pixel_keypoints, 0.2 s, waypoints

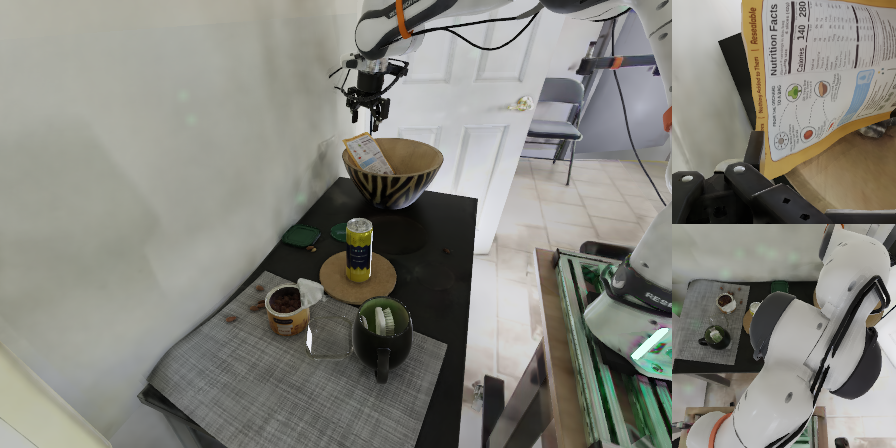R 89 -304 1010, -6 76 65, 72 48 -50, 80. Camera 540, -2 -83 -56

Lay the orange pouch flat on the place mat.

R531295536514347525537360537
